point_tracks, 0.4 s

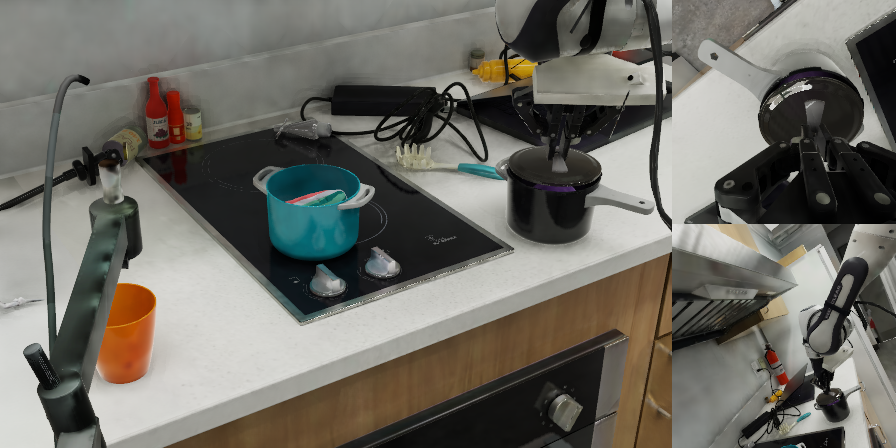R 271 -92 1186, 1 70 72, -100 -3 4, 12. Camera 599, 0 -88 -48
0: (574.1, 69.1, 1.100)
1: (570.4, 149.1, 1.185)
2: (544.4, 148.4, 1.186)

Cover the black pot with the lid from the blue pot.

0: (574.2, 71.3, 1.097)
1: (565.7, 151.0, 1.183)
2: (548.9, 150.6, 1.184)
